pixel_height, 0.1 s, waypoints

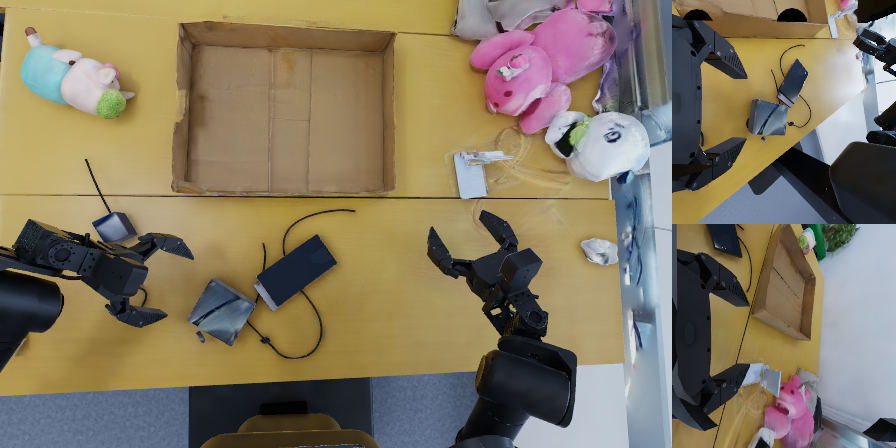R 338 781 86, -26 58 77, 95 3 30, 108. L -183 821 -51, 57 79 -22, -39 2 -92, 108. Camera 912, 13 99 9, 99 -13 0

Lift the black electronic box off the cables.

L186293088500509503500
